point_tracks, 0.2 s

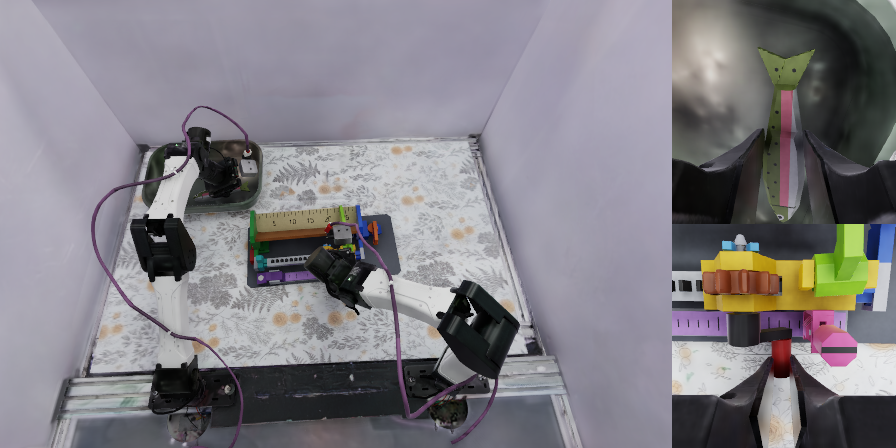R 6 133 958, -8 -19 98, 99 -9 7, 15. L -327 -106 1093, 34 19 92, 27 92 -29, 32. Camera 966, 1 -48 -88
0: (343.0, 291.0, 0.840)
1: (331.8, 274.8, 0.956)
2: (344.9, 273.6, 0.959)
10: (199.9, 176.8, 0.982)
11: (228.9, 196.7, 1.085)
12: (225.7, 181.3, 1.100)

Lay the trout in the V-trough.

0: (343.1, 291.0, 0.840)
1: (334.6, 274.6, 0.957)
2: (342.1, 273.9, 0.958)
10: (200.0, 176.3, 0.983)
11: (227.7, 191.3, 1.091)
12: (226.4, 185.3, 1.096)
